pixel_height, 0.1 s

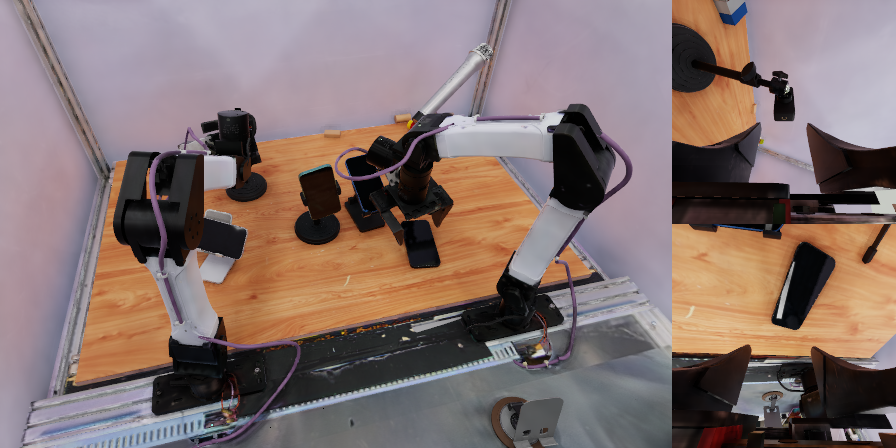R 172 668 657, 5 96 26, 89 -16 43, 86. L -215 563 869, -30 30 91, -19 -95 25, 66. Camera 779, 0 70 71, 100 0 0

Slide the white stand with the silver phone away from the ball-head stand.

R419235089492525511499 L244133216500500500499
